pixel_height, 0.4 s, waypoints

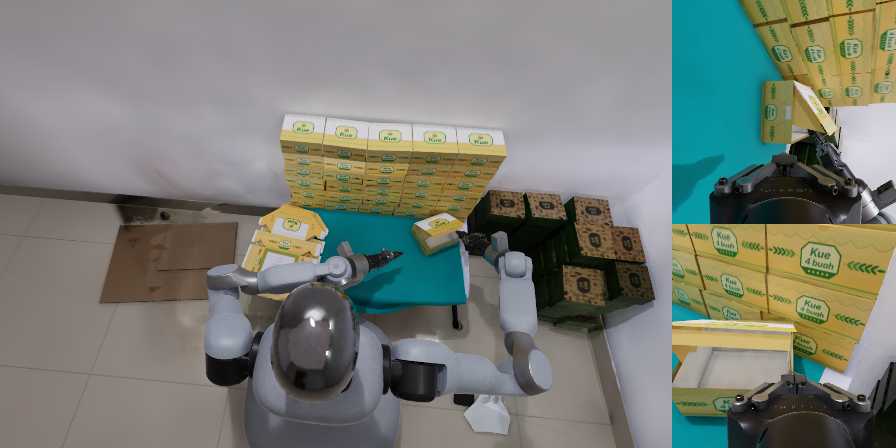R 503 1244 640, -34 61 72, 91 0 42, 2. L 262 1196 526, 81 42 40, 37 -91 18, 0. Camera 1303, 2 88 48, 100 -2 0

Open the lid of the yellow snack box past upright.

R457233059500503500498 L401254107500500500500
